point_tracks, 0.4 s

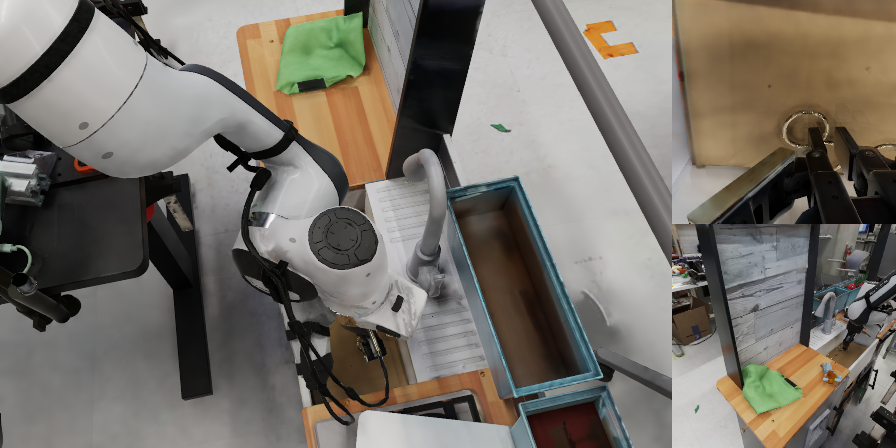R 45 166 869, 12 45 89, -32 -83 46, 16. Camera 941, -1 -45 -89
0: (359.0, 306.4, 0.763)
1: (369.2, 341.5, 0.861)
2: (361.1, 320.1, 0.878)

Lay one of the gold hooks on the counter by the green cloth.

0: (358.4, 308.0, 0.775)
1: (368.8, 342.8, 0.873)
2: (360.7, 321.6, 0.890)
